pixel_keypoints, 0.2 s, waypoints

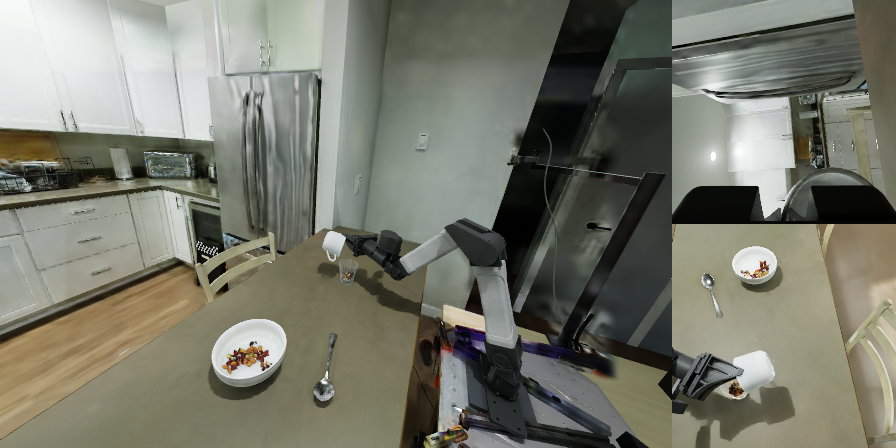R 31 46 867, -56 -41 72, -24 91 33, 5. Camera 532, 8 -94 -34

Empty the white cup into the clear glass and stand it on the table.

R515527482495513496495517492
